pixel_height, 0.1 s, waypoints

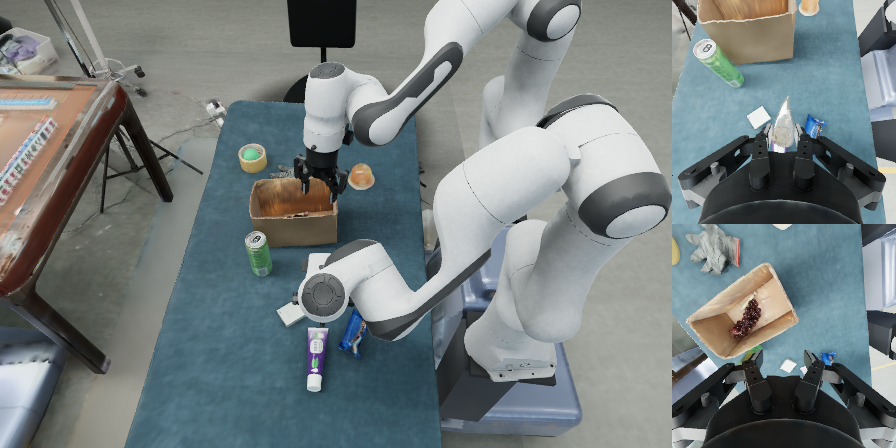R -42 847 746, -8 99 -14, 90 1 -43, 65. L -28 923 485, -3 90 44, 100 4 -2, 35. Camera 1101, 0 79 61, 100 0 0

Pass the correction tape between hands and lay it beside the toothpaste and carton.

R305202238498500498501 L312318150498502496465
